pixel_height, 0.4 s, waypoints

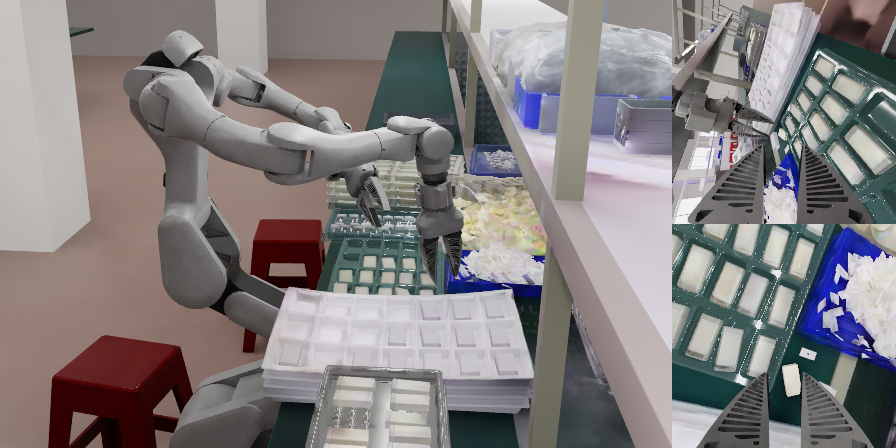R 247 722 1651, 14 98 13, 95 -17 24, 42. L 113 659 1872, 36 43 -83, -34 89 31, 47. Camera 808, 0 34 94, 100 0 0

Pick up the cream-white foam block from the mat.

R461288058488485504501 L397226148516526483498
